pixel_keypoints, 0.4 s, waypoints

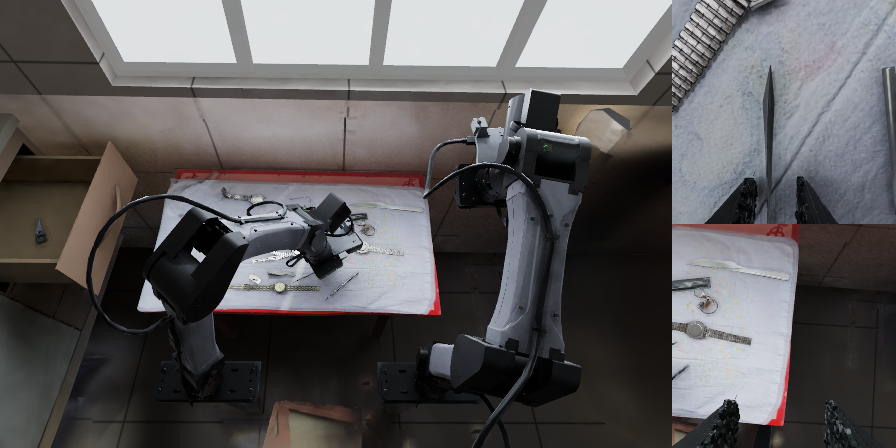R 239 -54 667, -3 8 100, 100 -2 3, 43. L -20 101 916, 19 41 89, 49 75 -45, 22. Camera 856, 1 -51 -86

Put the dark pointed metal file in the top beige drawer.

R664435500613455500651454500 L480536507496575504487550507
